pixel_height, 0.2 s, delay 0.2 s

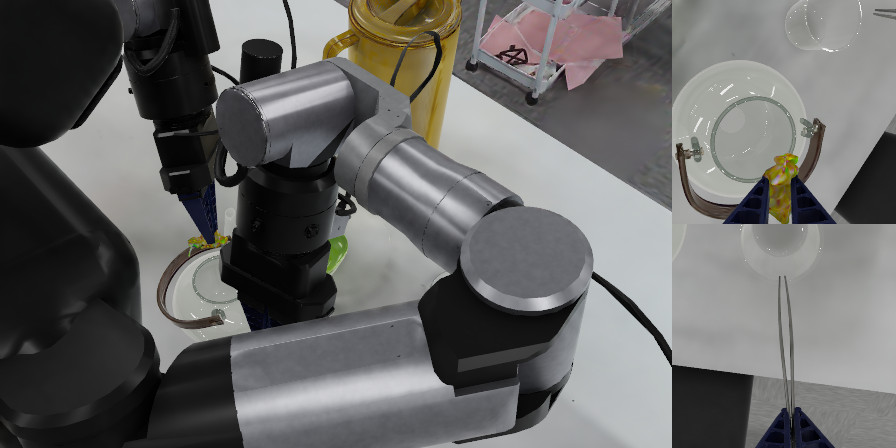R -69 748 440, -11 98 -18, 85 0 -53, 5. L -145 770 610, 22 88 -42, -8 -41 -91, 14. Camera 946, 0 78 63, 100 0 0

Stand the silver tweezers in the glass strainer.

R275362163500500500495 L219254145500500500499
